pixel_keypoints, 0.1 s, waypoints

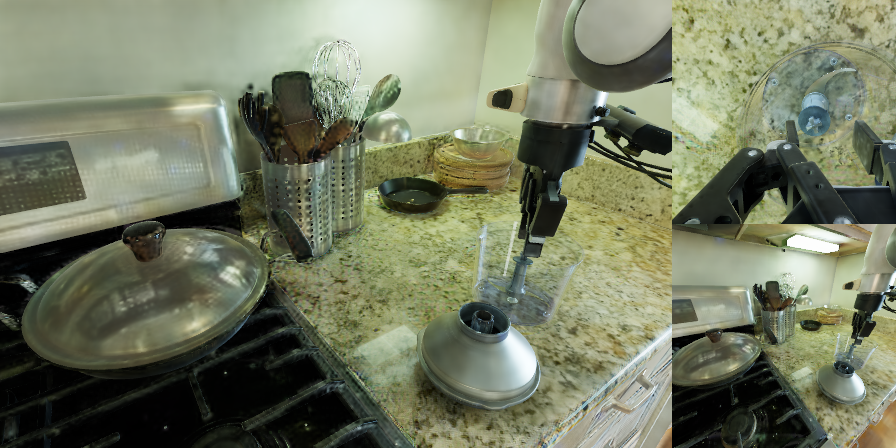R 271 23 537, 3 89 45, -27 44 -86, 45. Camera 381, -1 -89 -47

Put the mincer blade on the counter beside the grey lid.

R709425522686525525693562521
